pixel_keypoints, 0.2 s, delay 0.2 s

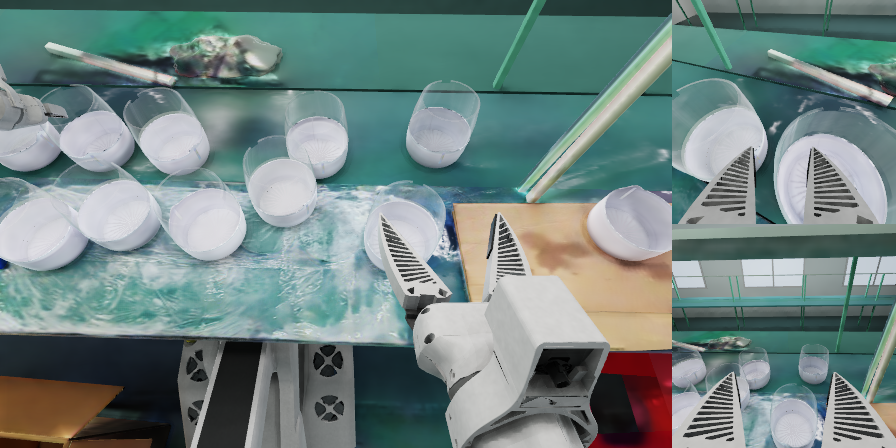R 116 1 375, -1 -67 75, 100 0 1, 119. L -714 -262 822, -32 -20 93, 92 -28 26, 71. Base. Camera 747, -1 -46 -89

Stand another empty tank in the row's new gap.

R637641500542501500664501500 L185333504231336502192346504
